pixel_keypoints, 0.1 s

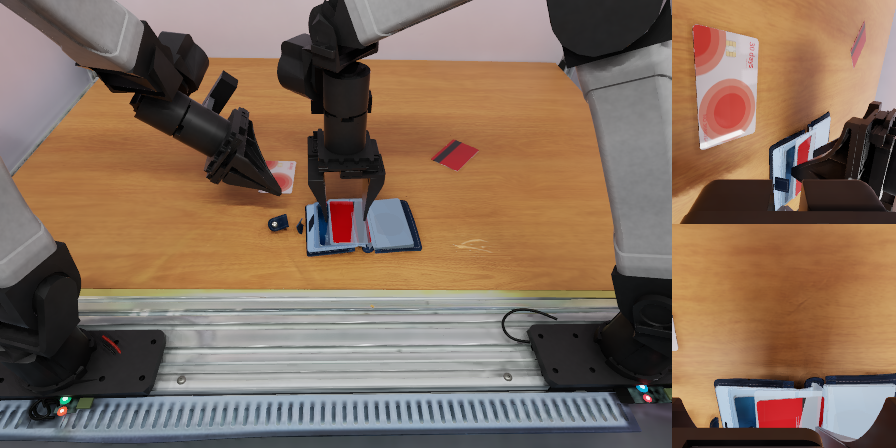R 13 -15 577, -1 72 69, 100 -3 5, 52. L -88 -49 560, 77 41 49, 64 -59 -50, 0. Camera 425, 2 -70 -71

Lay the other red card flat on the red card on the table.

R512378500487485500532483500 L358384500
